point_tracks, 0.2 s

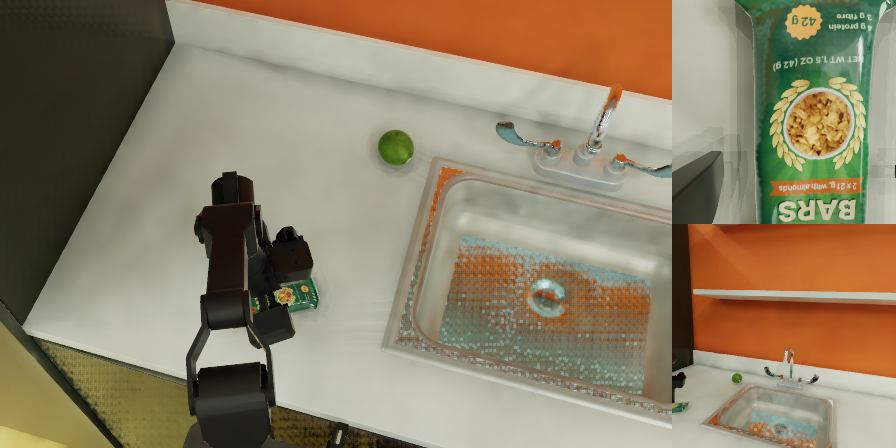R -97 113 1176, 19 44 87, 27 83 -48, 64. Camera 1200, 0 -52 -86
0: (247.6, 267.9, 1.071)
1: (264.7, 275.3, 1.197)
2: (277.7, 325.1, 1.156)

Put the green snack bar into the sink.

0: (247.6, 269.1, 1.073)
1: (264.6, 276.1, 1.199)
2: (277.8, 326.4, 1.158)
